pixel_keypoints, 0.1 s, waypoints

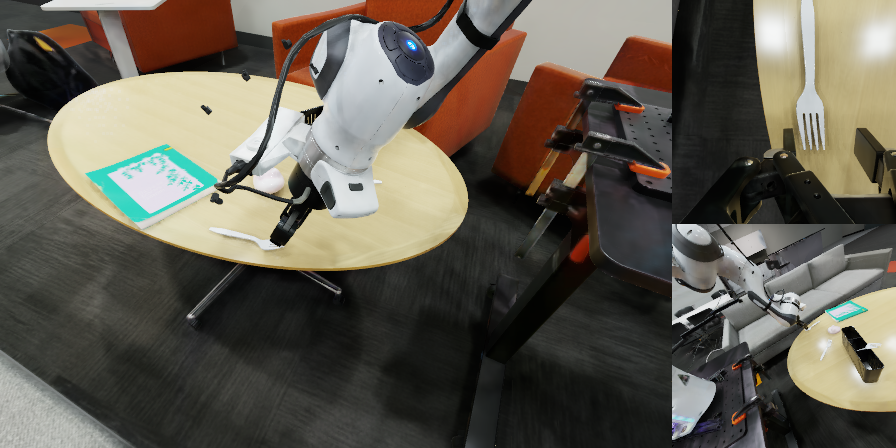R -90 9 560, -47 51 72, 32 -66 68, 49. Camera 454, 3 -71 -70

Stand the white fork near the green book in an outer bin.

R466465542430545533449502537
